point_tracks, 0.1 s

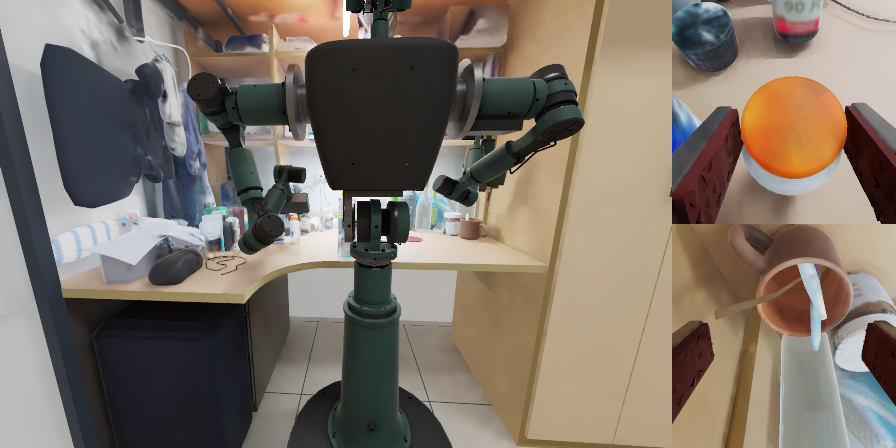R 611 -111 1080, 16 83 54, -92 -8 39, 61. L -177 -26 1079, 5 53 85, 100 0 -6, 37. Camera 304, 0 -98 -20
0: (483.6, 171.5, 1.015)
1: (490.4, 198.3, 1.064)
2: (468.8, 197.6, 1.095)
10: (288.5, 201.0, 0.978)
11: (300.9, 218.0, 1.078)
12: (287.8, 218.0, 1.081)

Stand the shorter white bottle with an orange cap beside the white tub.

0: (483.4, 172.1, 1.016)
1: (490.1, 198.9, 1.064)
2: (468.7, 198.2, 1.096)
10: (288.6, 201.6, 0.979)
11: (299.3, 218.6, 1.079)
12: (289.6, 218.6, 1.081)
